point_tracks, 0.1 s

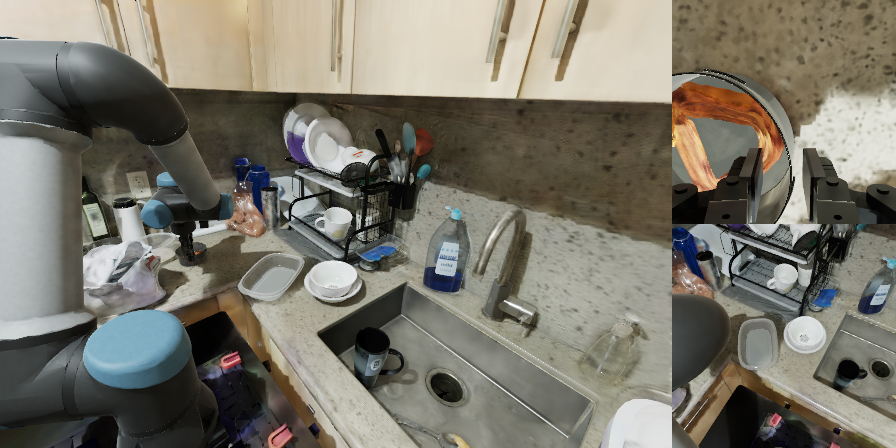R -515 108 980, -9 83 54, 38 54 -76, 22. Camera 579, 3 -91 -42
0: (183.4, 226.3, 0.915)
1: (190.6, 250.8, 0.996)
2: (190.3, 258.1, 0.964)

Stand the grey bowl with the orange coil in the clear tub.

0: (183.4, 227.8, 0.915)
1: (190.6, 252.4, 0.995)
2: (190.3, 259.4, 0.965)
